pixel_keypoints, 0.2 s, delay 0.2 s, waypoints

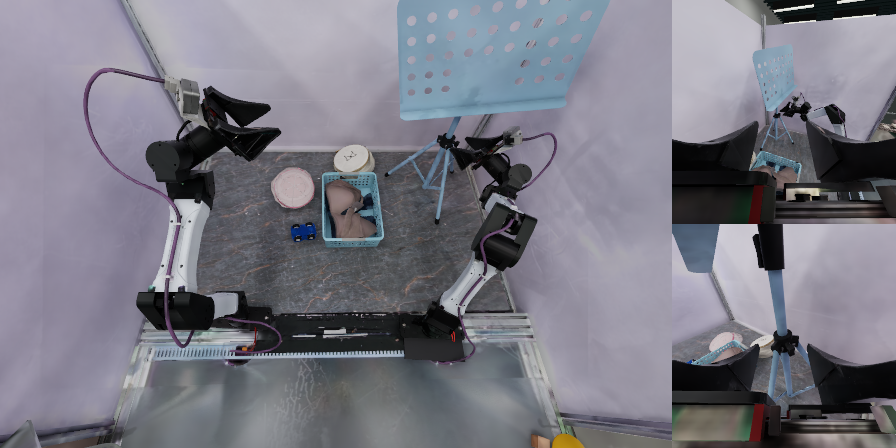R 400 -253 926, -61 -78 15, 76 -51 40, 79. L -137 -213 587, 86 -49 -16, 36 79 -50, 75. Camera 971, 2 -50 -87

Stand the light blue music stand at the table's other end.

R654421480618388476640365475 L385389500438364501428322501
